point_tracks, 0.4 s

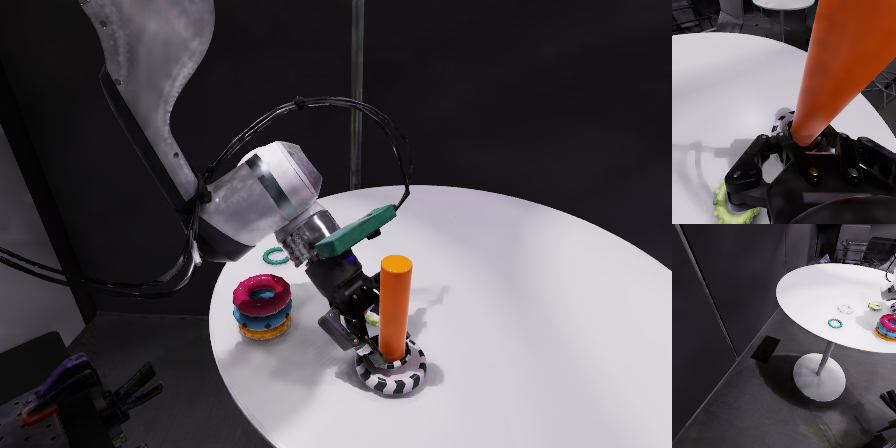R 80 178 574, 60 79 -12, -63 37 -68, 59. Camera 481, -2 -88 -48
0: (341.5, 279.8, 0.589)
1: (405.6, 332.1, 0.601)
2: (375.9, 364.2, 0.547)

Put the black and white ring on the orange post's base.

0: (344.1, 281.9, 0.593)
1: (401.4, 340.8, 0.591)
2: (386.8, 356.7, 0.565)
